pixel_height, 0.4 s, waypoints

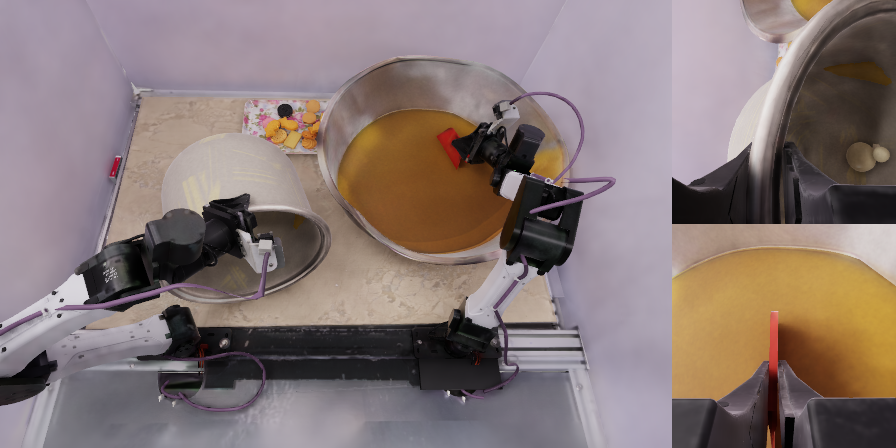R 350 838 665, -44 28 85, 87 35 34, 5. L -131 642 356, 61 35 71, 12 84 -52, 19. Camera 965, 4 89 45, 100 -4 0

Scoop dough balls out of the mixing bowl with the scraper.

R456147116509497481495 L248205324500500500481
